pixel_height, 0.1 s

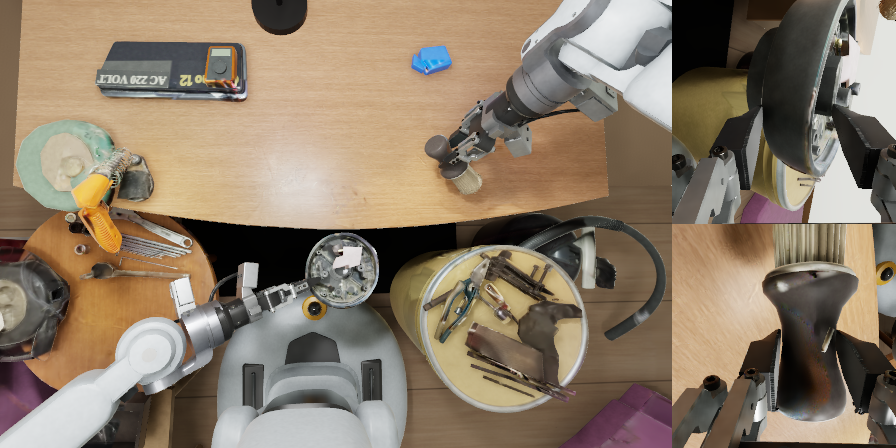R 233 604 167, -30 93 -23, -28 -32 -91, 36. L -17 675 -69, 83 47 31, 44 -88 18, 47. Camera 871, 5 100 7, 100 -5 0

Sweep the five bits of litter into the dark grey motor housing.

R455149255496483479464 L307266231501496500456
